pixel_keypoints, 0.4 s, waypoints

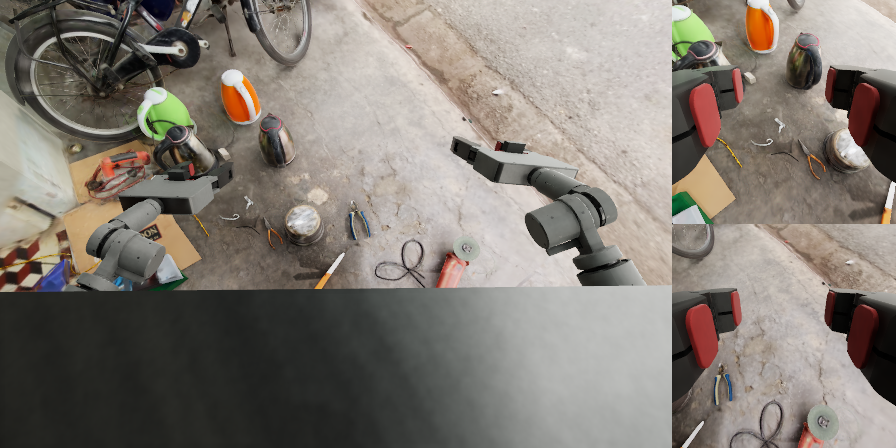R 408 -223 914, -2 -44 90, 99 9 6, 106. L -387 -168 975, 8 -44 89, 100 8 -5, 106. Base. Camera 1233, 0 -41 -91

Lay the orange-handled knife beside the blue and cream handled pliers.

R659404509619381504660392510 L360446507400429503361422507 B500500500
